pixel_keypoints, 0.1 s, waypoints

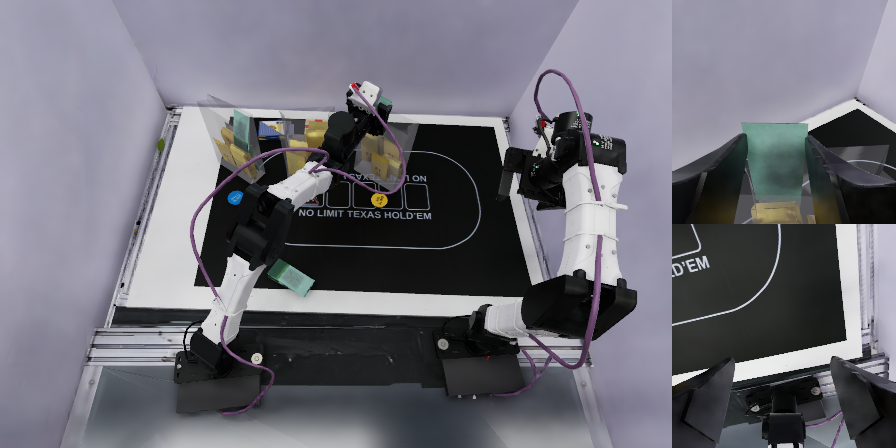R 407 -54 816, 7 10 99, 97 22 -9, 86. L 113 -307 938, 55 -80 25, 83 49 -26, 50. Camera 933, 2 -48 -88

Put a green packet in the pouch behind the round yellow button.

R710450500658456500709471500 L520372487556327488537313485
